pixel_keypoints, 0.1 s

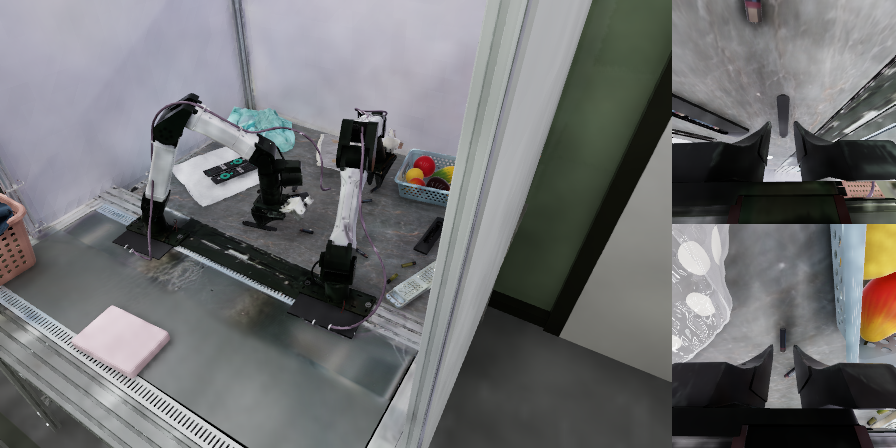R 136 -146 1540, 24 54 81, 76 42 -50, 30. L -222 -10 1388, 2 77 64, -30 62 -73, 38. Camera 902, 0 -77 -64

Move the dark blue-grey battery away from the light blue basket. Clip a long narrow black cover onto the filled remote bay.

R533409509532439510546449507 L423454508424508510431494505
